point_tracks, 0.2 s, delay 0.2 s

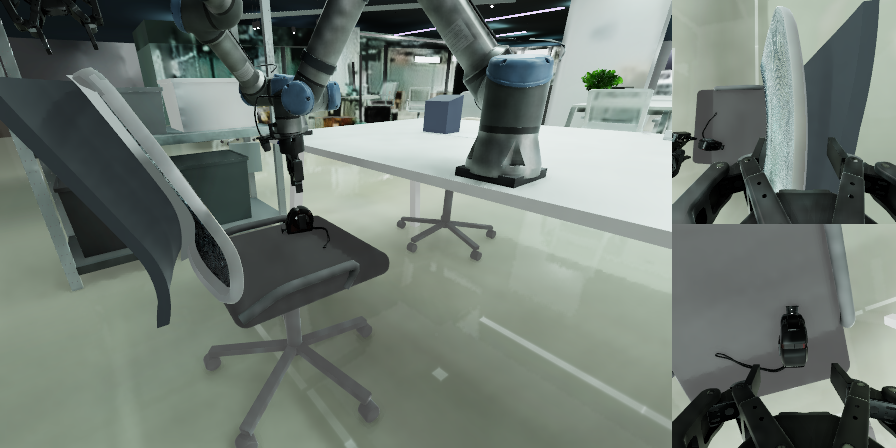R -123 -113 1036, 7 91 40, -30 -37 88, 75. L -482 -324 598, 33 93 14, -81 36 -46, 67. Camera 192, -2 -92 -39
0: (292.4, 150.2, 0.988)
1: (300.1, 192.5, 0.994)
2: (294.2, 184.3, 1.078)
10: (41.9, -21.5, 0.581)
11: (42.7, 49.3, 0.578)
12: (99.2, 44.2, 0.618)

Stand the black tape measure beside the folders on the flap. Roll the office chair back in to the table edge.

0: (294.6, 168.4, 1.013)
1: (302.0, 209.5, 1.019)
2: (295.7, 200.3, 1.103)
10: (51.4, 6.4, 0.584)
11: (52.8, 77.1, 0.581)
12: (108.0, 69.8, 0.620)
